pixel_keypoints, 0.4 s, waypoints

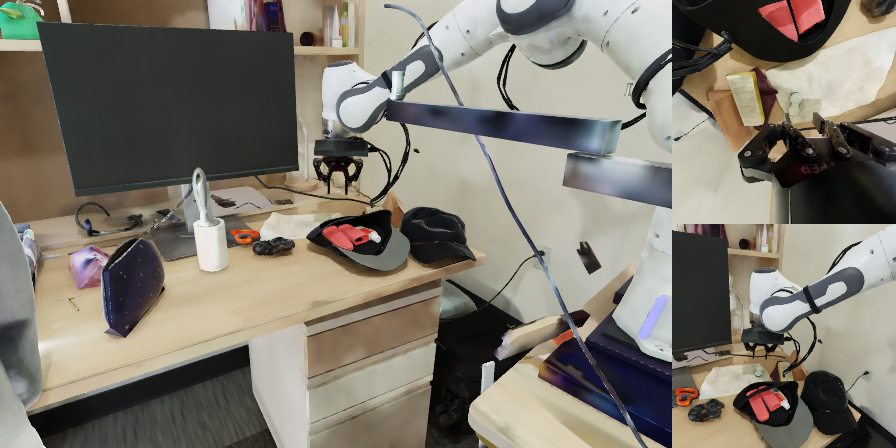R 4 -97 1177, -2 84 54, -100 -3 1, 45. Camera 446, 0 -93 -37

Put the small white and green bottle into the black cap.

R500404524514462518488460523
